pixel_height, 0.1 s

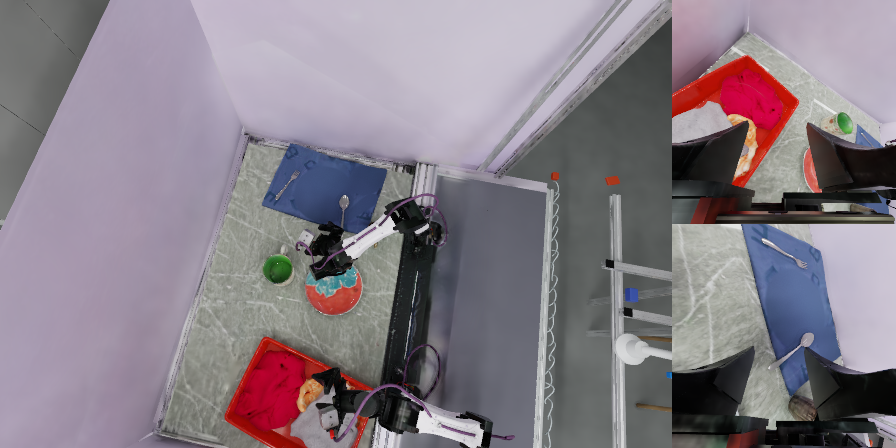R -44 1355 366, -45 48 76, 47 -59 65, 74. L -54 1175 -154, -95 31 -1, -14 -40 91, 87. Camera 1460, 0 96 28, 100 0 0

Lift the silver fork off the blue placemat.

R317224100491516513501 L317392285
